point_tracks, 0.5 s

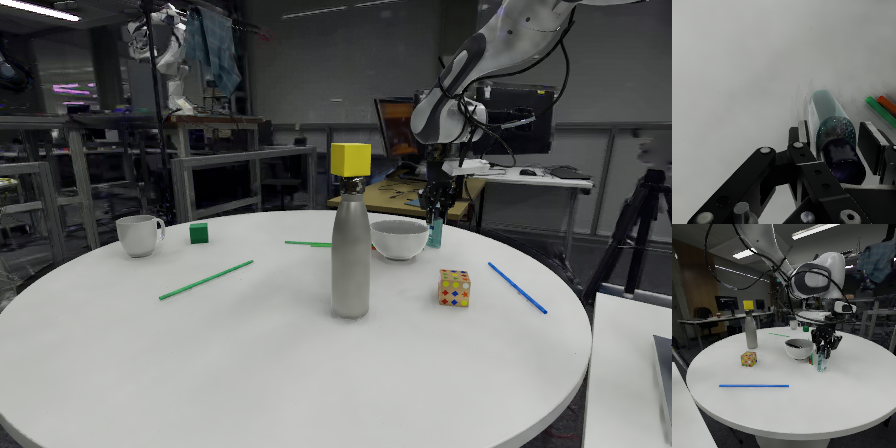R 284 -10 1017, 0 97 24, -88 12 -47, 42. Camera 328, 1 -97 -26
0: (439.3, 178.1, 0.987)
1: (444.5, 219.3, 1.031)
2: (428.1, 221.8, 1.002)

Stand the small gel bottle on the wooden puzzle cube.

0: (437.7, 180.4, 0.995)
1: (437.1, 222.1, 1.030)
2: (431.8, 222.9, 1.020)
